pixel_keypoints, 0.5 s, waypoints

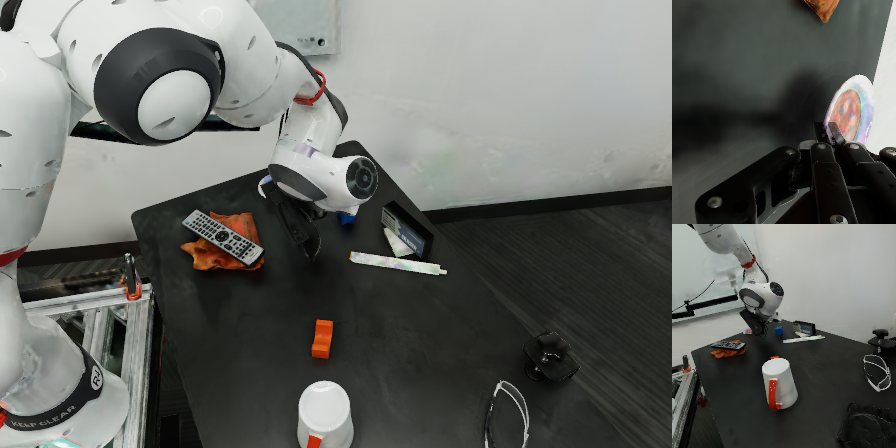R -113 -63 1078, -46 3 89, -44 -88 -19, 5. Camera 784, 0 -67 -74

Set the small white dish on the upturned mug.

R475450466454464467450454468
